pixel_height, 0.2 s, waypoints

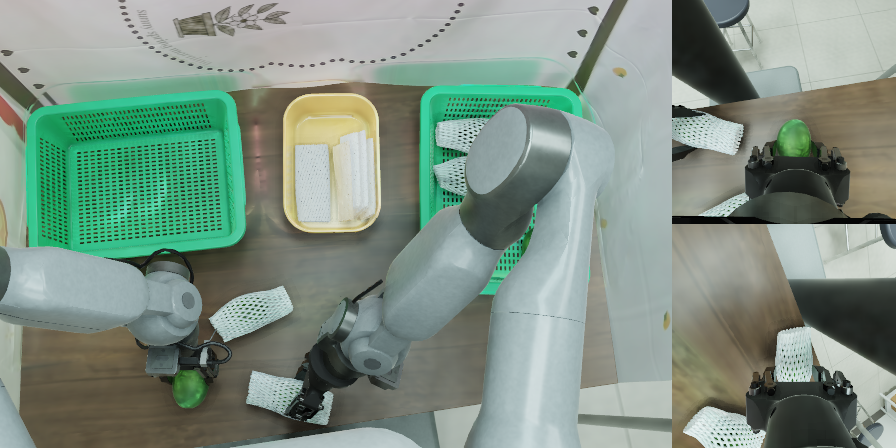R -67 1289 7, -40 88 -25, -24 -36 -90, 58. L -234 1290 31, -1 94 -34, -100 -1 1, 59. Camera 1325, 0 98 22, 100 0 0

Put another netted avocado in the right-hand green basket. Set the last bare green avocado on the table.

R293397037500500500488 L190382036500500500487
